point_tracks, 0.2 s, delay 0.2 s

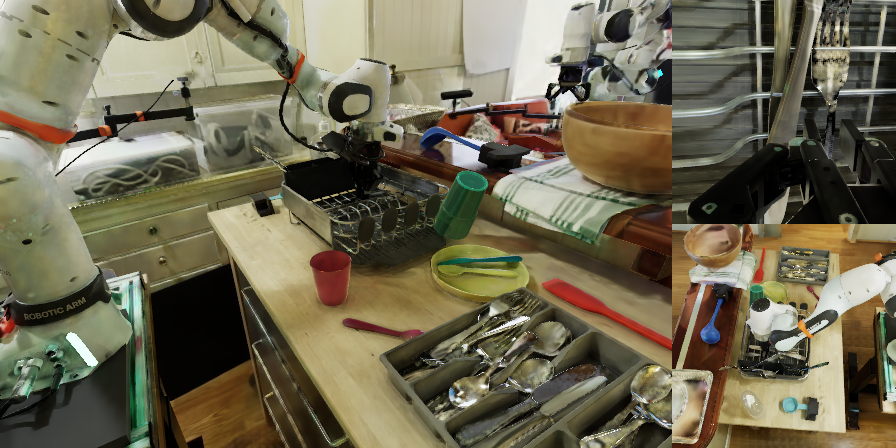R 74 -82 976, -3 84 54, -51 -48 71, 19. Camera 428, -5 -90 -44
0: (365.6, 154.3, 0.911)
1: (366.3, 197.7, 0.962)
2: (358.4, 191.9, 0.990)

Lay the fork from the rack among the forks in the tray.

0: (364.1, 154.5, 0.910)
1: (363.3, 196.4, 0.969)
2: (359.2, 193.4, 0.983)
